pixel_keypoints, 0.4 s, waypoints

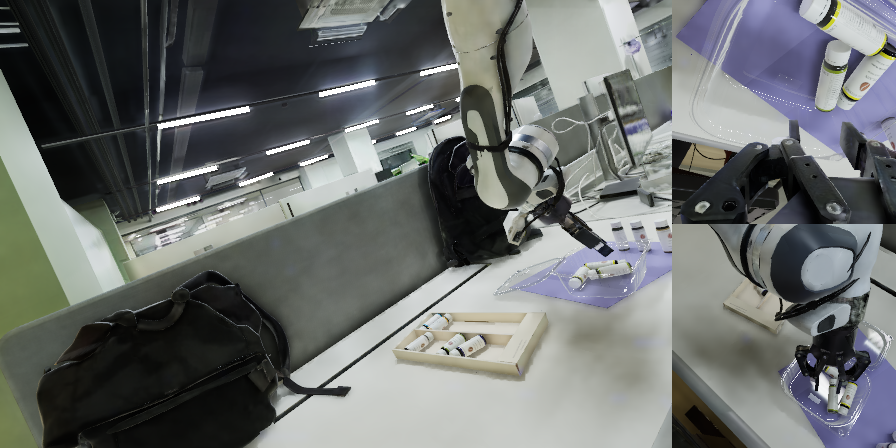R 581 49 725, 77 63 -9, 37 -32 87, 35. Camera 391, -38 -93 -6

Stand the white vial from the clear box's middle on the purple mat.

R714479521761537525752521530
